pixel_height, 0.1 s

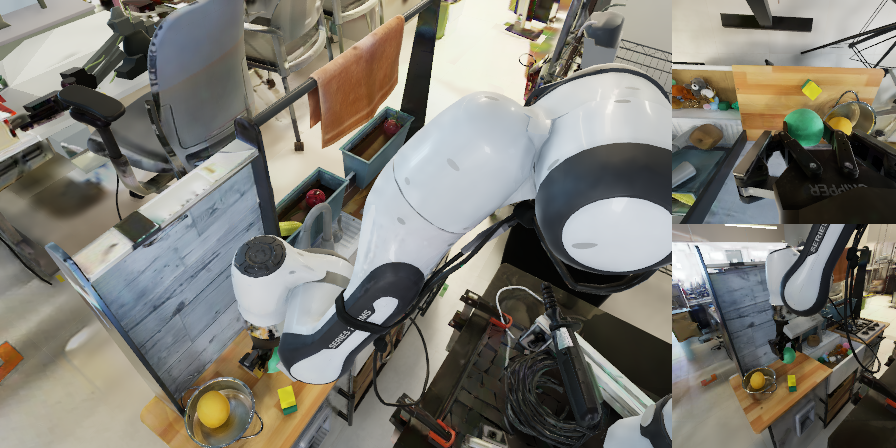R -120 799 383, -6 100 7, -54 2 -84, 57. Camera 933, 0 74 67, 100 0 0

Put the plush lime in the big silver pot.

R253371129496501499460
